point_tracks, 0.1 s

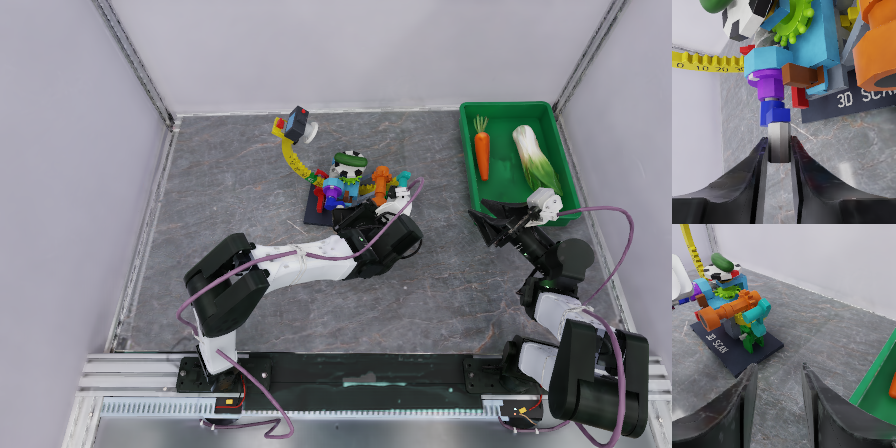R 293 -34 856, -64 -72 26, 77 -58 28, 33. L 12 -24 932, -22 -64 74, 64 48 60, 16. Camera 948, -4 -48 -88
0: (526.1, 251.2, 0.825)
1: (472.4, 214.6, 0.849)
2: (489.9, 199.8, 0.864)
10: (355.5, 250.4, 0.843)
11: (346.7, 217.2, 0.943)
12: (336.3, 209.0, 0.921)

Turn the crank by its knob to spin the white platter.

0: (526.1, 251.1, 0.825)
1: (472.5, 214.5, 0.849)
2: (489.9, 199.8, 0.864)
10: (358.7, 254.3, 0.866)
11: (346.7, 220.0, 0.961)
12: (340.7, 215.6, 0.948)
